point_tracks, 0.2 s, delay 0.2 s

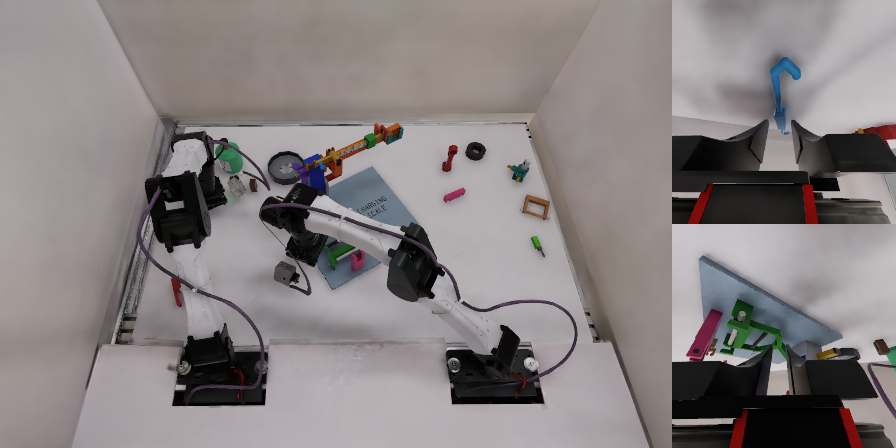R -43 37 994, 9 39 92, -91 -35 24, 20. L -403 -35 1105, -23 58 78, 49 76 -42, 39. Camera 950, -1 -50 -87
0: (311.9, 219.8, 0.884)
1: (326.2, 241.6, 0.990)
2: (311.9, 235.8, 0.999)
10: (189.4, 183.0, 1.012)
11: (195.6, 219.4, 1.093)
12: (188.5, 203.6, 1.118)

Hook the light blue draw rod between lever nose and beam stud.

0: (311.9, 219.9, 0.884)
1: (326.2, 241.6, 0.990)
2: (311.9, 235.9, 0.999)
10: (189.6, 182.8, 1.012)
11: (193.3, 214.2, 1.101)
12: (190.9, 208.9, 1.110)
